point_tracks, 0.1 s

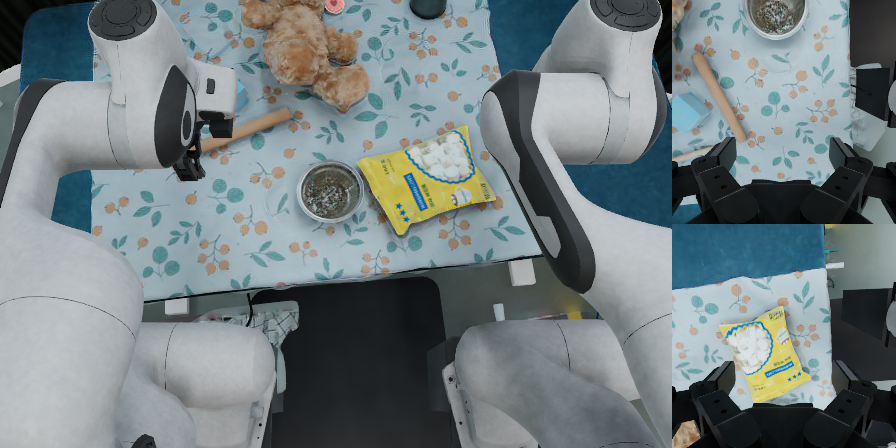R 286 -127 886, 0 27 96, -1 96 -27, 85. L -212 -120 902, 2 28 96, -2 96 -28, 83. Camera 1126, -1 -29 -96
0: (550.2, 104.5, 0.771)
1: (519.4, 110.5, 0.901)
2: (524.8, 173.5, 0.872)
10: (179.2, 110.9, 0.787)
11: (197.7, 177.8, 0.888)
12: (203.3, 117.2, 0.917)

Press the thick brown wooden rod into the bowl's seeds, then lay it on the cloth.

10: (170.8, 96.7, 0.813)
11: (195.4, 161.4, 0.913)
12: (198.1, 106.8, 0.941)
